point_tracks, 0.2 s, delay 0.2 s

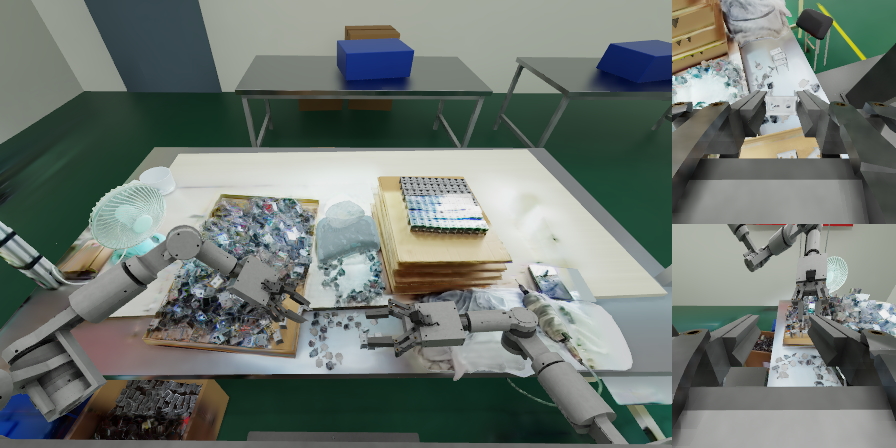R 81 247 691, -99 9 9, 0 -71 71, 54. L -93 233 780, 69 59 43, -27 75 -60, 34. Base. Camera 851, 1 -71 -71
0: (421.6, 324.9, 0.680)
1: (371.6, 343.4, 0.665)
2: (369.0, 313.4, 0.717)
10: (265.8, 288.9, 0.729)
11: (297.8, 320.3, 0.764)
12: (304.5, 301.7, 0.796)
base: (0.000, 0.000, 0.000)

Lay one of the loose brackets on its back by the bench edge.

0: (415.0, 327.4, 0.682)
1: (364.9, 346.2, 0.668)
2: (362.8, 316.2, 0.720)
10: (263.9, 296.8, 0.720)
11: (301.6, 324.7, 0.747)
12: (306.8, 307.0, 0.776)
